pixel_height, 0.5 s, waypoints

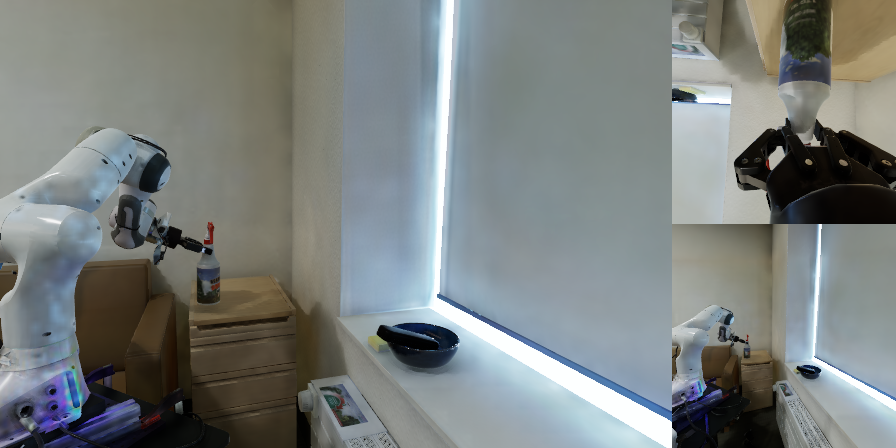R -479 305 1488, 85 41 34, -37 0 93, 43. Camera 538, 0 13 99, 100 -1 0

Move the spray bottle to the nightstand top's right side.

R210251232500501499460
